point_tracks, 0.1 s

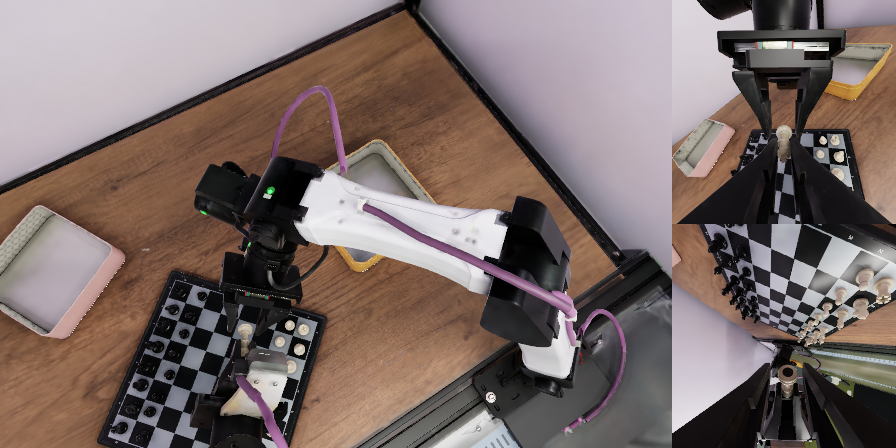R -123 136 585, -35 83 44, 92 23 31, 32. L -119 164 558, -7 -69 72, 92 23 31, 12. Camera 750, 2 -34 -94
0: (270.7, 253.9, 0.532)
1: (226.6, 321.1, 0.577)
2: (264.5, 326.9, 0.593)
10: (234.9, 449.3, 0.472)
11: (256.2, 352.4, 0.563)
12: (231.8, 348.9, 0.553)

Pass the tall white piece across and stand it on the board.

0: (280.7, 235.5, 0.516)
1: (235.4, 305.6, 0.563)
2: (274.9, 310.2, 0.582)
10: (235.5, 459.6, 0.460)
11: (256.2, 363.3, 0.558)
12: (236.3, 360.1, 0.550)
